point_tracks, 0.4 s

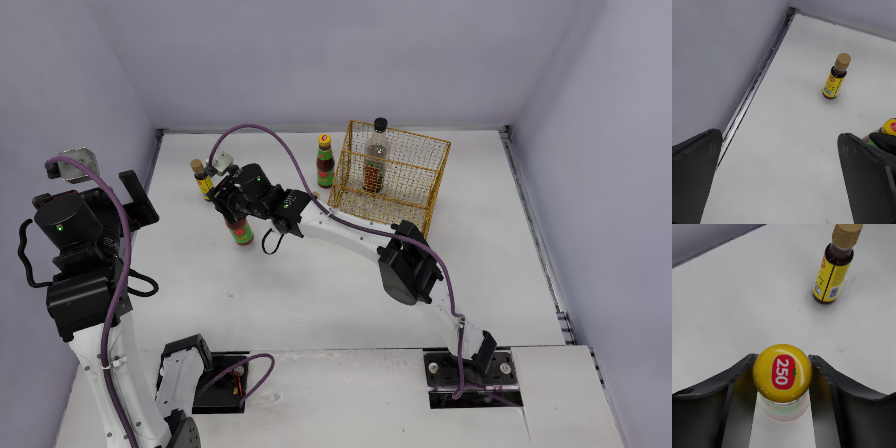R -265 -55 922, -79 -22 56, 52 -74 44, 34. L -394 -37 690, -36 -62 69, 93 -32 19, 84. Camera 950, 0 -51 -86
0: (258.7, 211.0, 0.854)
1: (216.7, 208.9, 0.911)
2: (231.2, 192.7, 0.934)
10: (110.6, 248.4, 0.607)
11: (143.2, 194.1, 0.700)
12: (82.4, 212.4, 0.680)

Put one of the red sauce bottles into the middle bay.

0: (256.8, 206.1, 0.839)
1: (217.0, 196.4, 0.896)
2: (222.6, 190.3, 0.904)
10: (110.6, 248.5, 0.607)
11: (143.1, 194.2, 0.700)
12: (82.4, 212.4, 0.680)
